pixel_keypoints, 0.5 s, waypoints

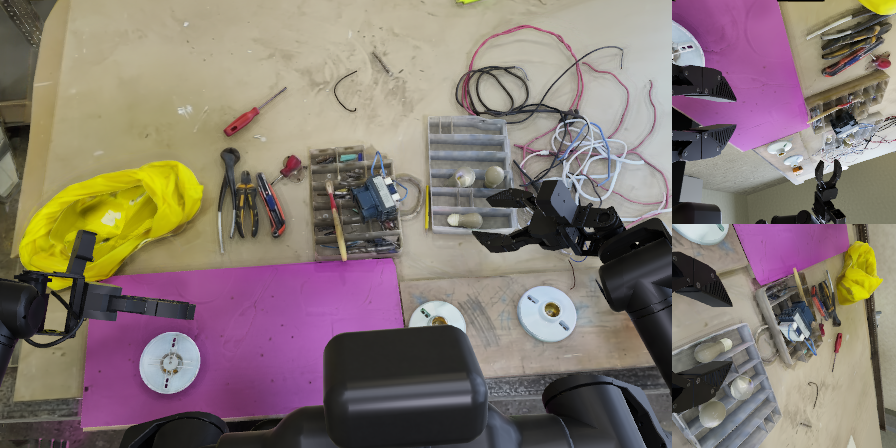R 289 -10 1160, -65 -6 76, 44 -84 31, 72. L -268 153 1051, 82 19 54, 55 -1 -84, 31. Camera 1188, -1 -39 -92

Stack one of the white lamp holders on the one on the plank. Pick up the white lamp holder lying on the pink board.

R658613458613674456606598464 L214673555286689549280693541
